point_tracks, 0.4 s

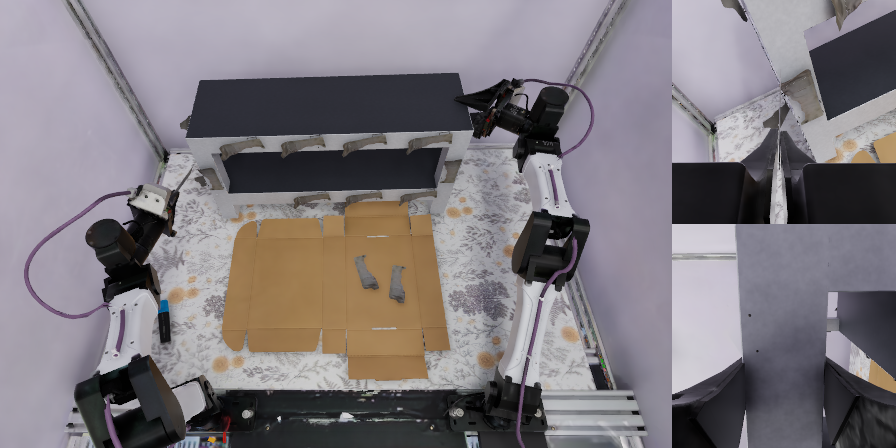R 285 -270 947, -81 -49 32, 2 52 85, 50. L -341 -62 865, 29 -82 49, 91 39 10, 2. Camera 977, -2 -52 -85
0: (508.3, 128.8, 0.909)
1: (462.8, 95.5, 0.917)
2: (455.7, 118.6, 0.977)
10: (144.5, 242.3, 0.806)
11: (179.3, 196.6, 0.866)
12: (169.4, 192.4, 0.864)

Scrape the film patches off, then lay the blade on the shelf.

0: (507.7, 130.0, 0.913)
1: (460.0, 104.3, 0.939)
2: (457.2, 113.6, 0.964)
10: (132.2, 233.9, 0.798)
11: (169.9, 188.7, 0.856)
12: (161.7, 186.2, 0.860)
